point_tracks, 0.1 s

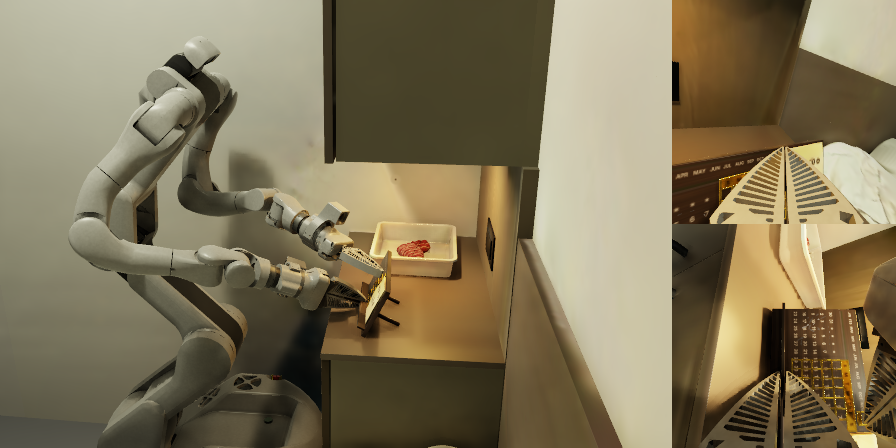R 63 194 1780, 88 28 40, 42 -84 -34, 5. L 102 117 1707, 73 46 -50, -58 4 -81, 0. Camera 822, 0 -94 -34
0: (318.8, 289.0, 1.733)
1: (358.5, 304.2, 1.785)
2: (362.7, 296.4, 1.776)
10: (341.4, 248.4, 1.767)
11: (375.5, 272.3, 1.699)
12: (379.9, 271.5, 1.715)

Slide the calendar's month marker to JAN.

0: (318.8, 289.0, 1.733)
1: (358.9, 303.5, 1.784)
2: (362.3, 297.2, 1.777)
10: (343.8, 249.0, 1.765)
11: (378.0, 272.7, 1.696)
12: (382.3, 272.0, 1.712)
